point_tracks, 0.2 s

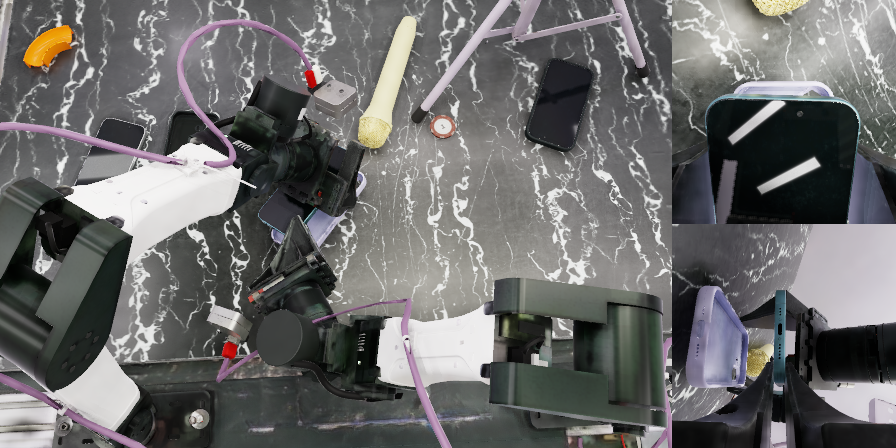R -54 8 756, -43 -70 57, -31 -48 -82, 8. L -8 -55 827, 56 -5 83, 76 43 -49, 75. Camera 798, -1 -32 -95
0: (333.9, 300.9, 0.688)
1: (298.3, 235.1, 0.768)
2: (290.6, 225.1, 0.745)
10: (276.5, 185.6, 0.728)
11: (356.4, 199.4, 0.804)
12: (306.4, 172.8, 0.851)

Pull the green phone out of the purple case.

0: (338.6, 311.0, 0.704)
1: (298.5, 243.0, 0.776)
2: (293.4, 236.7, 0.759)
10: (278.2, 191.7, 0.726)
11: (343.6, 198.4, 0.817)
12: (311.3, 179.7, 0.841)
